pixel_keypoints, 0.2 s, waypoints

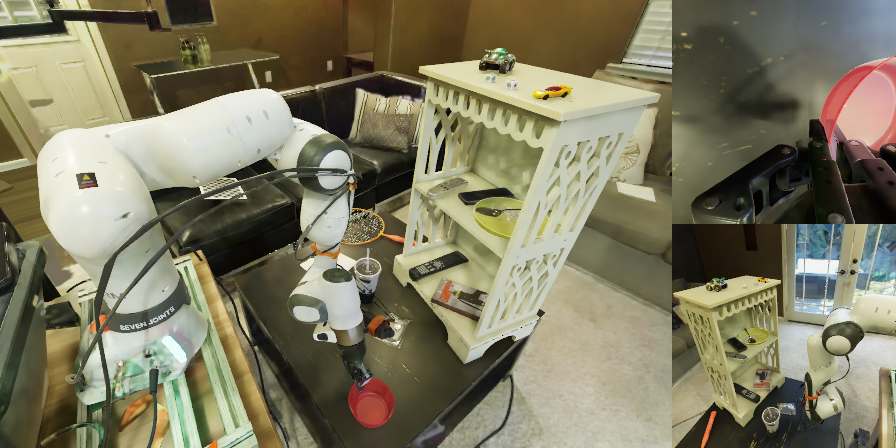R 64 439 889, 18 93 33, 48 21 -85, 4. Camera 912, -2 -81 -59

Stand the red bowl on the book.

R518674482524725480527731487
